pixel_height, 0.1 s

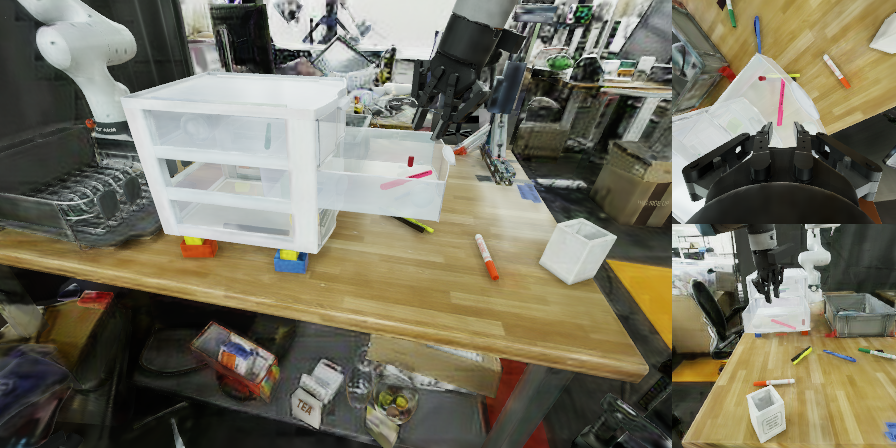R 162 161 555, -23 97 11, 63 23 -74, 34. Camera 423, 1 55 84, 100 -1 0

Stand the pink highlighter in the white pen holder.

R396139233486515474501
